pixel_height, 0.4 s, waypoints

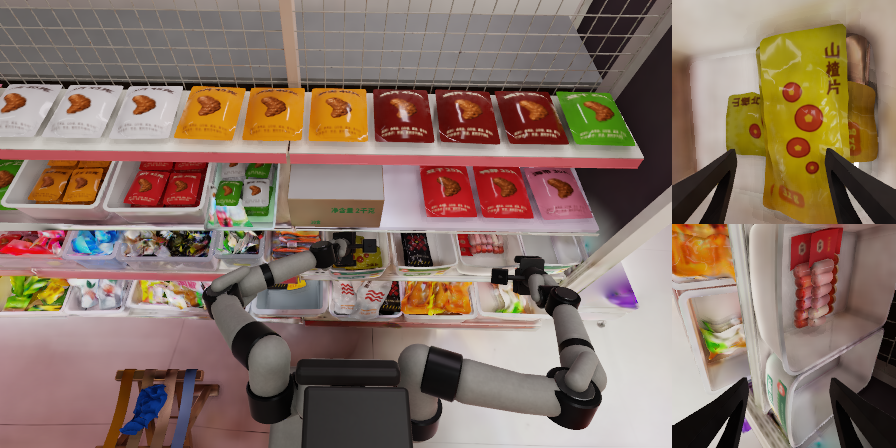R 542 1072 525, 1 79 62, 2 -62 79, 59. L 60 1172 642, 37 86 34, 1 36 -93, 65. Camera 1486, 0 84 54, 100 -1 0

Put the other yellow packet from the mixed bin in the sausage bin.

R517270414500500500501 L350253354523498512487
